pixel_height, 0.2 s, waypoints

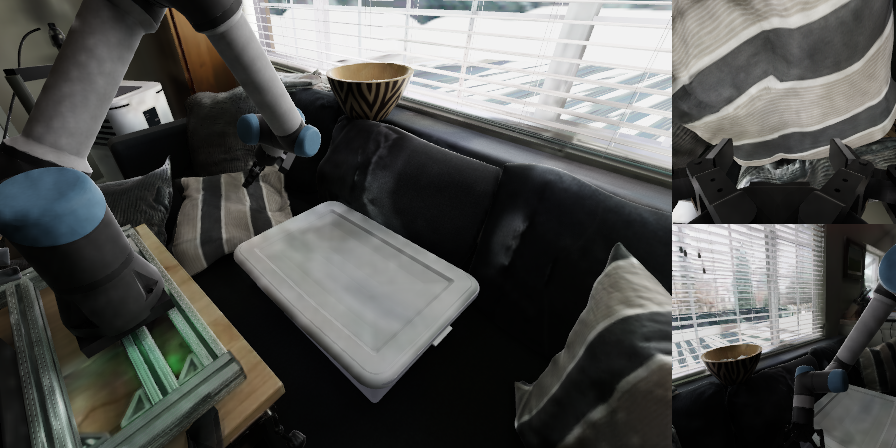R -317 539 964, -62 76 18, -18 9 -98, 85. Camera 781, -3 61 79, 100 5 0

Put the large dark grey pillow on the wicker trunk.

R238181236498496498501
